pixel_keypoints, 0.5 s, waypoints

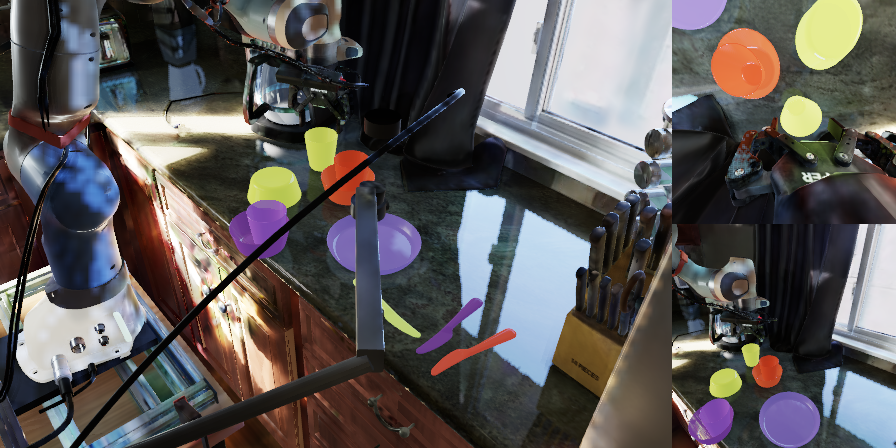R -34 -218 1357, 0 80 60, -93 -22 29, 88. Camera 746, 0 -80 -60

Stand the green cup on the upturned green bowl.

R484309517505386516466374515
